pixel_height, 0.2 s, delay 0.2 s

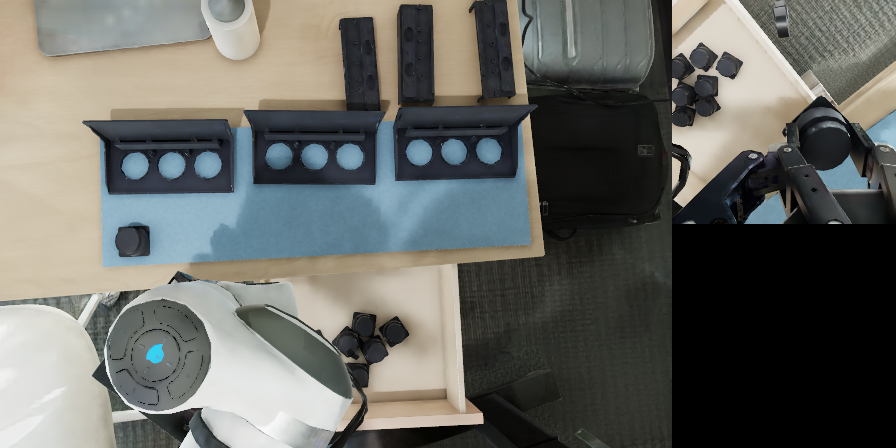R -103 704 -58, -1 100 -1, -80 0 60, 41. Camera 793, 4 100 7, 100 -4 0

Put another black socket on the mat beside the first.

R166241063498510501460
